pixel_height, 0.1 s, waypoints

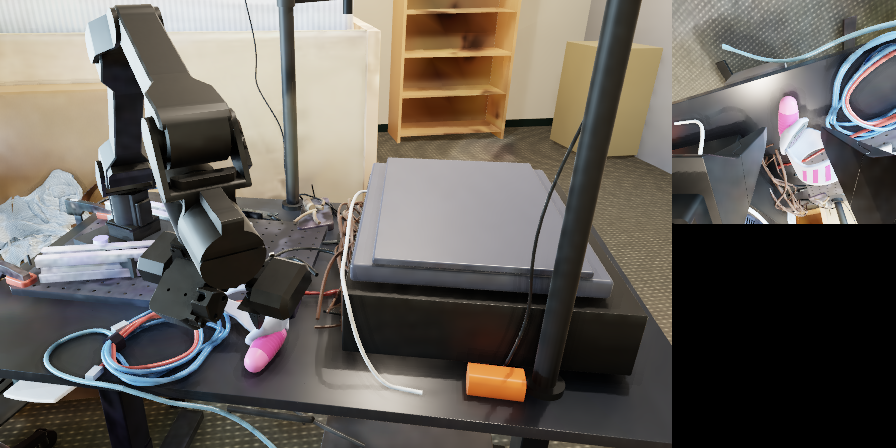R -113 358 519, 11 95 28, -91 -1 41, 50. Camera 459, 0 43 91, 100 0 0

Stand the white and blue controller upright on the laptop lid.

R240318096498492499501
